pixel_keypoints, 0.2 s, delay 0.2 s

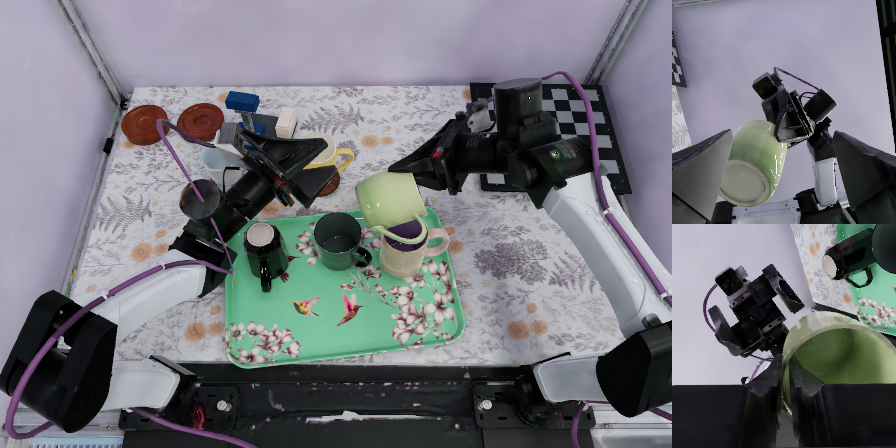R 94 -84 772, -80 -7 59, 36 74 58, 7. L -23 -101 784, 71 -69 11, -15 -31 -94, 88. Camera 948, -3 -51 -86

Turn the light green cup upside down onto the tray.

R651407464566386452569402450 L429497497480393489493435497
